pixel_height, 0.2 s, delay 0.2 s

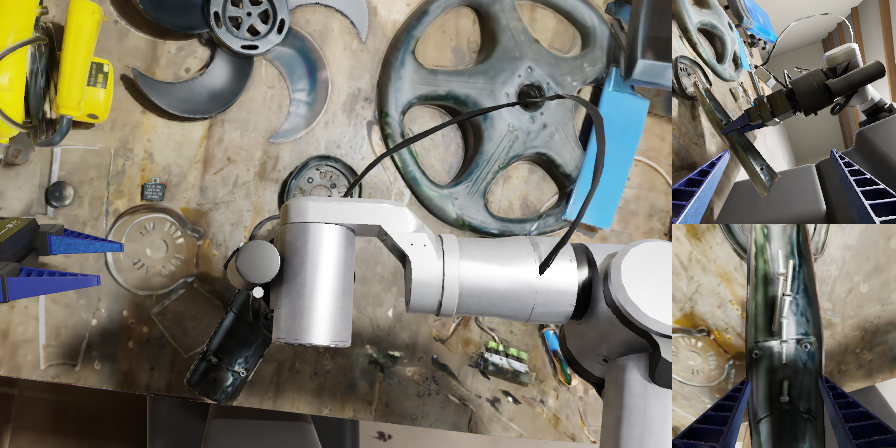R 32 766 -65, -7 99 -8, 83 1 -56, 68. L -145 636 -21, 100 -1 -1, -1 -96 -29, 103. Camera 861, 16 99 3, 99 -16 0

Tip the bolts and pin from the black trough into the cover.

R273285104492501506459 L103261226500500500501
